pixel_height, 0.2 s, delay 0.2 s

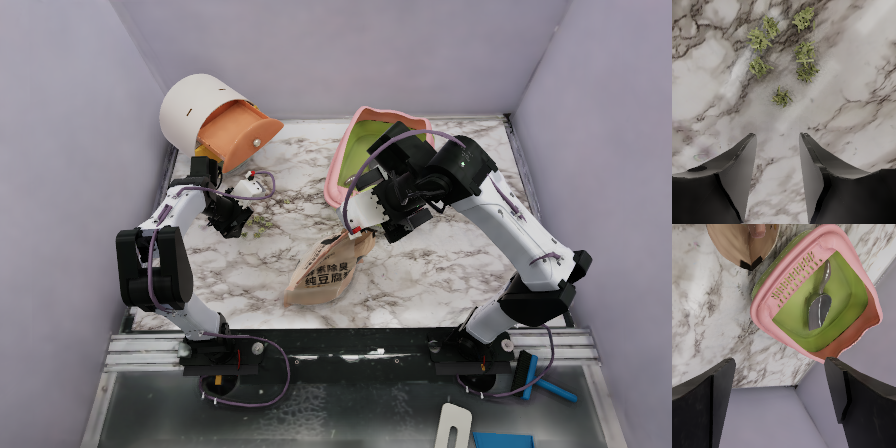R 103 625 402, -31 90 29, -50 -41 76, 80. L -294 885 487, 30 92 26, 63 1 -77, 40. Camera 951, -1 87 49, 100 2 0

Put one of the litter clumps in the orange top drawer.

R393201326500500500501 L235228065498501499501
